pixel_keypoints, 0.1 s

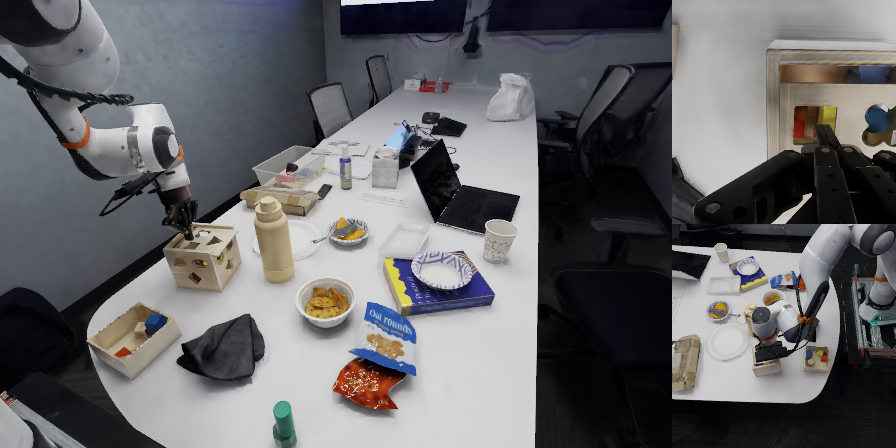R -402 33 896, 5 86 51, 19 -51 84, 0. Camera 649, -4 -85 -53

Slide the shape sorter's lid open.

R342467505353527507357521507
